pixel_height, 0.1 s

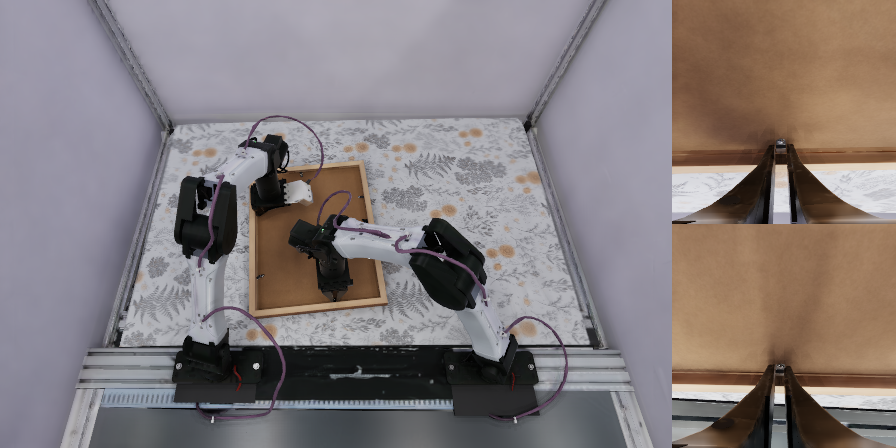R -22 938 326, -1 100 -2, 99 1 11, 7. L -223 938 568, -3 100 0, 11 0 -99, 7. Camera 959, -2 87 49, 100 2 0

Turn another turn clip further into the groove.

R335296019500475499493 L262211021499475498493
